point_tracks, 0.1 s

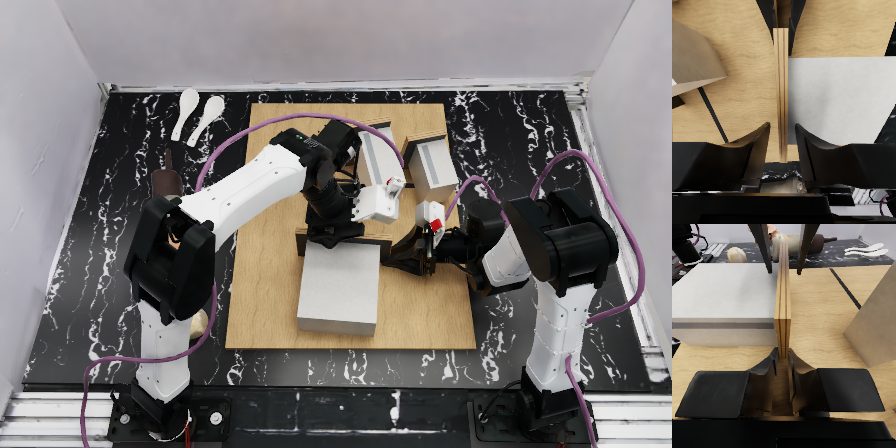R 102 61 1042, -99 -1 15, 9 -85 51, 13. L -4 17 987, 39 50 77, -8 86 -51, 41. Camera 953, 0 -51 -86
0: (452.2, 257.0, 1.024)
1: (388.4, 263.4, 1.034)
2: (389.0, 248.3, 1.051)
10: (305.5, 197.8, 0.894)
11: (332.3, 247.7, 0.972)
12: (335.1, 218.9, 1.003)

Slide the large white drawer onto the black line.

0: (452.2, 257.0, 1.024)
1: (388.5, 260.4, 1.037)
2: (388.9, 251.3, 1.047)
10: (305.5, 197.8, 0.894)
11: (332.4, 246.4, 0.973)
12: (335.0, 220.4, 1.001)
